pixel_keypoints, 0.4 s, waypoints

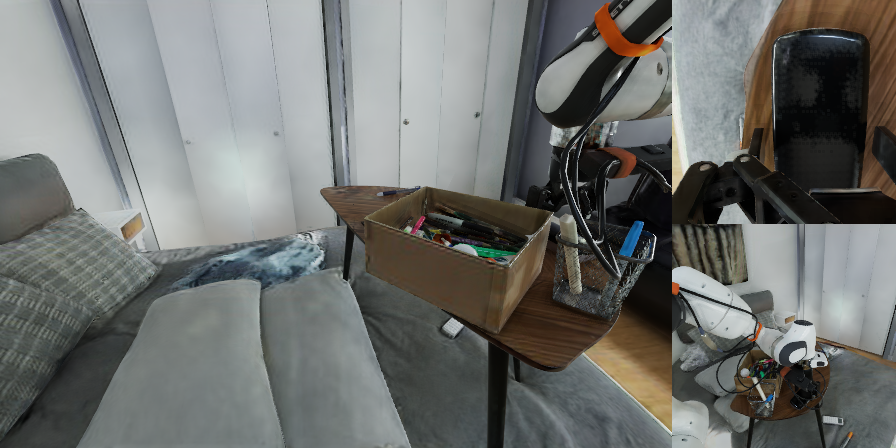R 425 18 623, 7 90 43, -98 14 -15, 80. Camera 332, -6 -90 -43

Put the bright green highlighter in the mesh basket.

R729360435739454446695472421
